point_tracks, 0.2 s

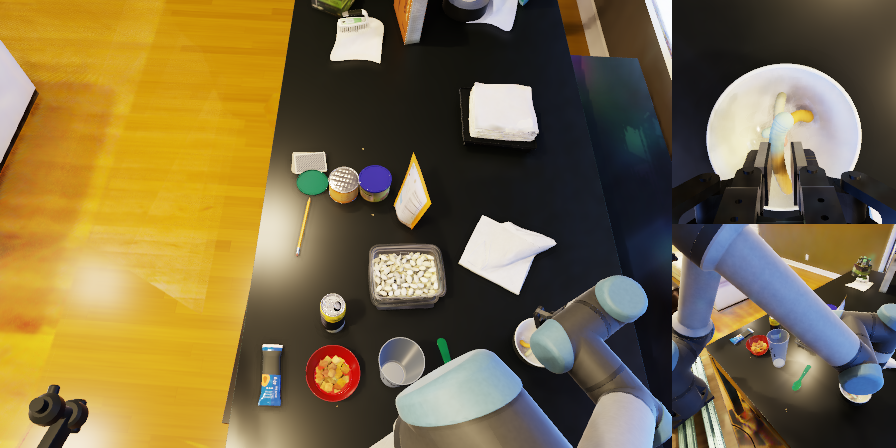R 467 251 1008, -1 45 89, -75 -59 30, 12. Camera 1116, 0 -46 -89
0: (574.3, 324.0, 0.901)
1: (555.1, 343.1, 1.003)
2: (542.2, 333.3, 1.012)

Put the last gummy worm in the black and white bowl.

0: (571.0, 325.8, 0.913)
1: (550.1, 342.7, 1.017)
2: (542.0, 336.6, 1.023)
